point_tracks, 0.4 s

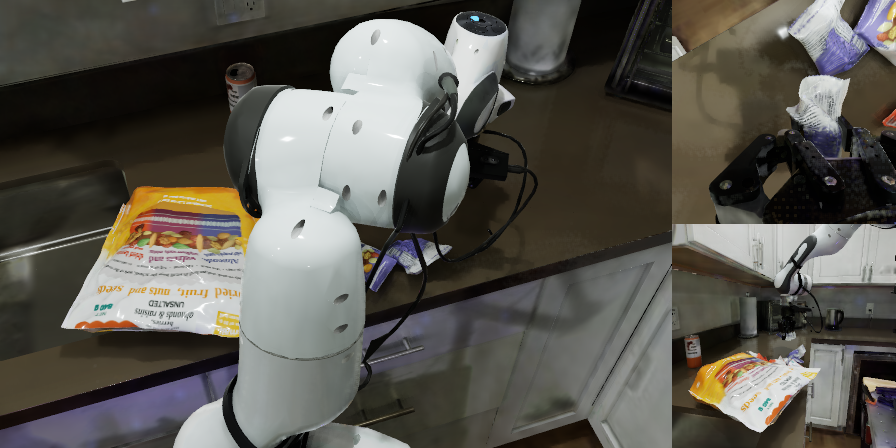R 176 -52 1293, -5 63 78, -99 -14 4, 41. Camera 1047, 0 -65 -76
0: (453.1, 142.1, 1.200)
1: (459.1, 195.5, 1.292)
2: (422.7, 190.6, 1.294)

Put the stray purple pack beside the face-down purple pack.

0: (455.8, 156.9, 1.201)
1: (452.4, 206.6, 1.295)
2: (440.4, 208.9, 1.291)
